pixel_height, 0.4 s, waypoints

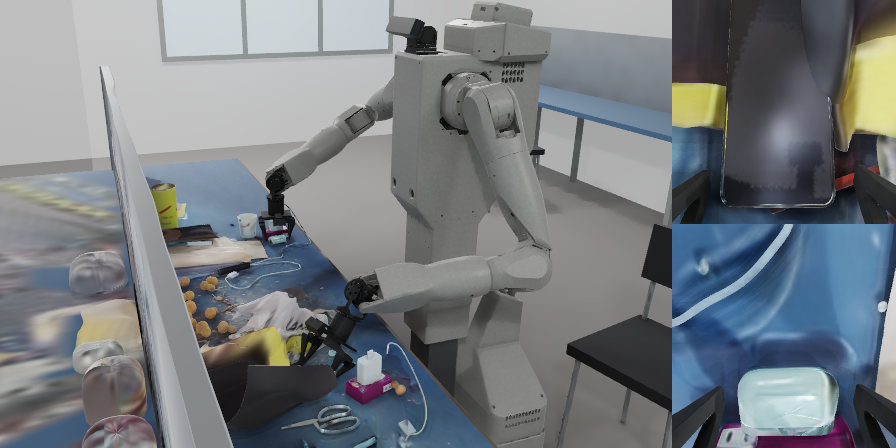R -208 853 2199, 2 100 0, -98 2 -18, 80. L -48 862 1350, -52 74 -43, -70 -8 71, 89. Camera 879, 0 34 94, 100 0 0

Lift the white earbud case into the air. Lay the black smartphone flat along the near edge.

R277238022500501500467 L316371019499501500461
